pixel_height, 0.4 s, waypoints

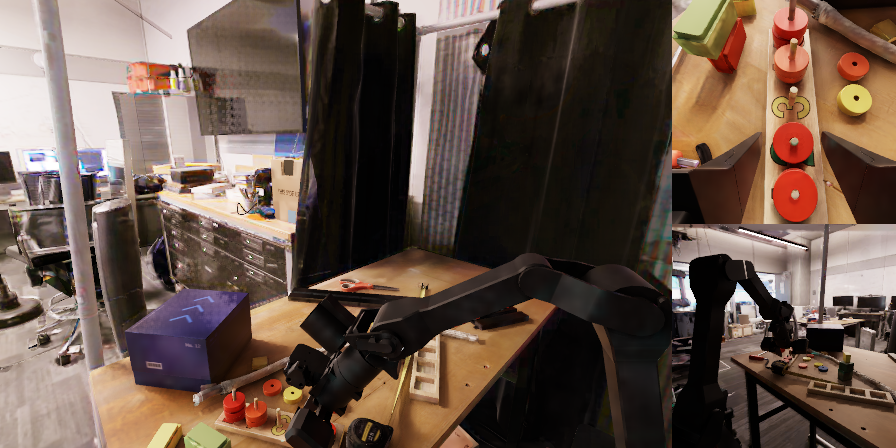R -59 448 437, -57 81 16, 27 0 96, 53. Camera 480, 0 25 97, 100 1 0

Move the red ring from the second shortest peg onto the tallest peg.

R303422030500500500477
